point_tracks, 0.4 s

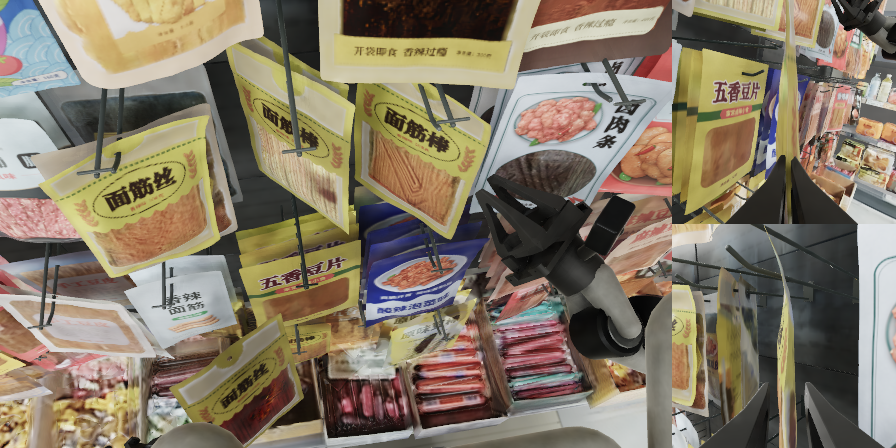R 168 -35 629, -73 -69 0, 63 -67 39, 21. L -170 263 763, 71 -70 10, 63 56 -54, 3. Camera 1689, 0 -48 -87
0: (573.0, 267.7, 0.629)
1: (481.9, 203.9, 0.621)
2: (502.2, 179.0, 0.637)
10: (138.2, 493.8, 0.751)
11: (210.6, 431.5, 0.757)
12: (201.7, 418.7, 0.769)

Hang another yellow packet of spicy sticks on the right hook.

0: (549.2, 294.9, 0.645)
1: (453.1, 247.9, 0.625)
2: (477.7, 208.0, 0.650)
10: (138.1, 494.1, 0.751)
11: (210.0, 431.1, 0.757)
12: (202.1, 419.7, 0.768)
